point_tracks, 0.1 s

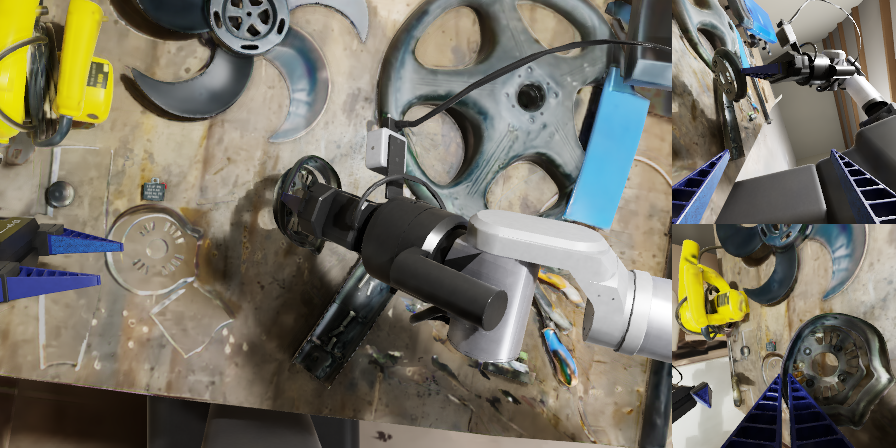R -54 -32 695, -66 -36 66, 64 18 75, 8. L -242 38 605, 99 1 15, 14 26 -95, 103. Camera 861, 16 -3 -99
0: (360.5, 234.4, 0.616)
1: (282.7, 195.0, 0.685)
2: (299.2, 200.1, 0.706)
10: (-21.3, 260.0, 0.587)
11: (87.2, 281.4, 0.546)
12: (116.3, 242.9, 0.663)

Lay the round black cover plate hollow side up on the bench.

0: (345.8, 228.3, 0.618)
1: (284.5, 192.0, 0.704)
2: (297.6, 195.9, 0.716)
10: (-21.3, 260.4, 0.587)
11: (87.1, 281.9, 0.546)
12: (116.3, 243.1, 0.663)
